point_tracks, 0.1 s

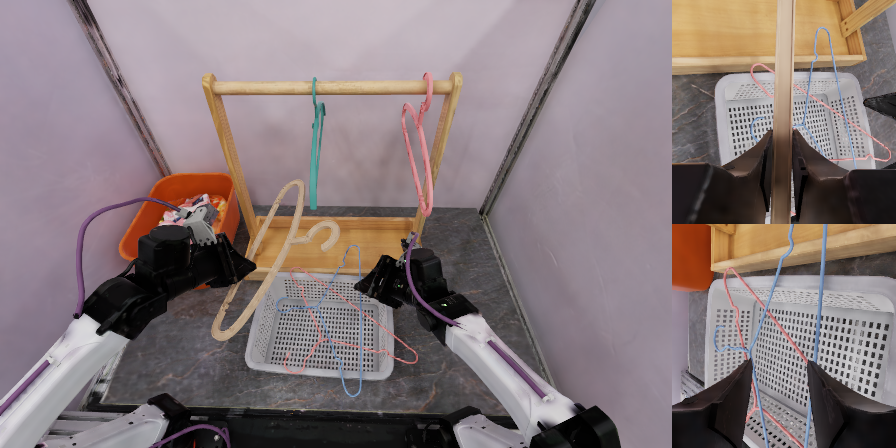R 75 155 761, -50 -13 85, 75 42 51, 45. L -191 88 673, 45 -25 86, 85 -16 -49, 13. Camera 849, -2 -68 -73
0: (400.5, 304.7, 0.659)
1: (357.4, 283.3, 0.745)
2: (376.1, 291.7, 0.778)
10: (201.4, 288.7, 0.571)
11: (252.7, 264.1, 0.665)
12: (241.6, 265.6, 0.682)

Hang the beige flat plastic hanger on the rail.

0: (384.3, 306.8, 0.622)
1: (345.5, 273.7, 0.707)
2: (365.9, 282.0, 0.741)
10: (204.8, 275.5, 0.547)
11: (249.7, 246.5, 0.647)
12: (243.4, 249.9, 0.656)
